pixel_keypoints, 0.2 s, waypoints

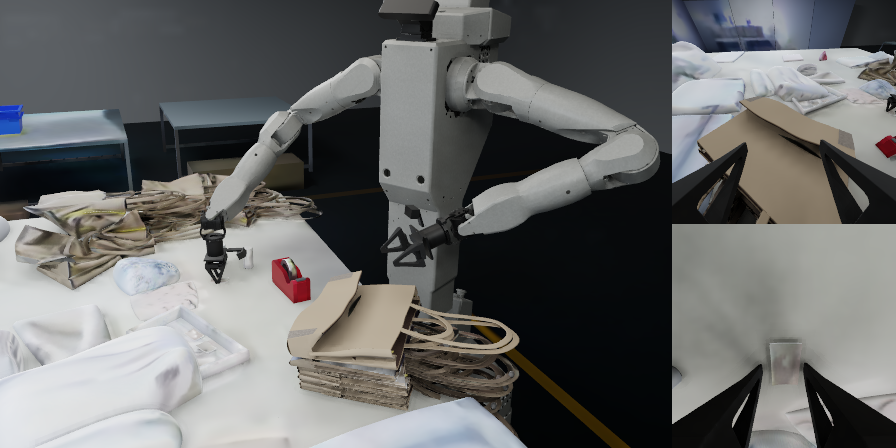R -409 185 2257, 4 93 35, 1 35 -94, 48. L 141 81 1661, -91 40 -15, -29 -32 90, 85. Base. Head 0 52. Camera 960, 0 -94 -34

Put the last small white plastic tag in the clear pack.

R380532500385574498382585502 L596519500546535502563559498 B500500500 E500500
